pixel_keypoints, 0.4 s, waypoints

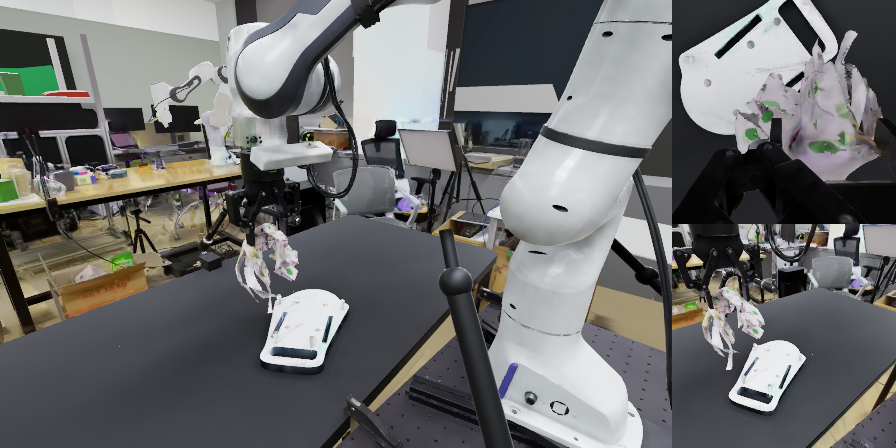R -128 25 616, 1 94 34, -73 24 -64, 65. Camera 485, 0 -94 -33

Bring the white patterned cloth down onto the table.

R488416594496498566480506610
